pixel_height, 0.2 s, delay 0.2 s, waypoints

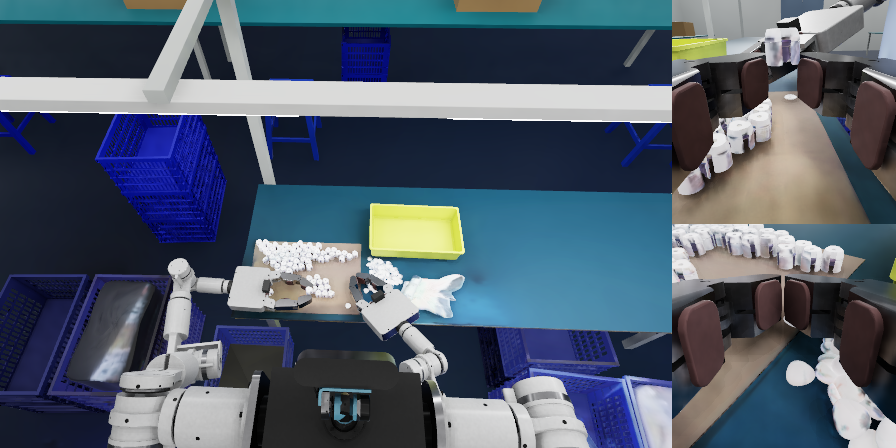R 56 1308 623, -49 37 79, 85 3 52, 15. L -103 1259 541, 100 0 -8, -8 4 -100, 26. Camera 1332, -1 83 55, 100 1 0

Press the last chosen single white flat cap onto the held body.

R354279024499500500499 L312293074500500500501
